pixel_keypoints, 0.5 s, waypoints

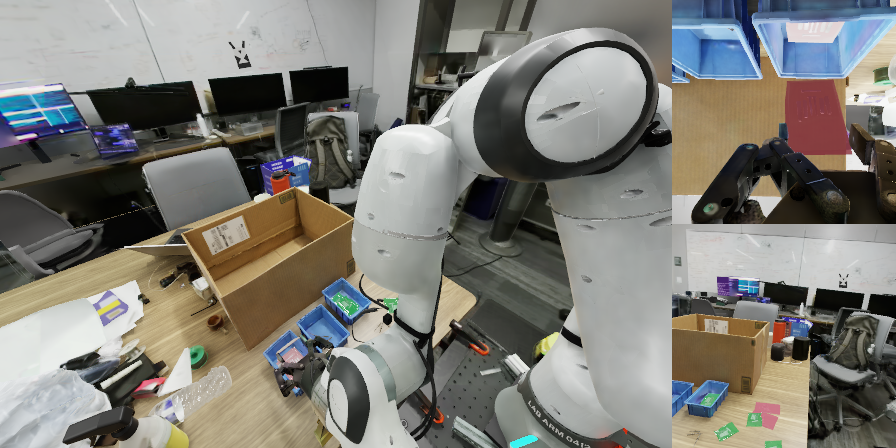R -111 309 610, -59 -7 81, -75 42 -51, 57. Camera 738, -5 -81 -59

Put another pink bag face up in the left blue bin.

R481732535462684514450699547
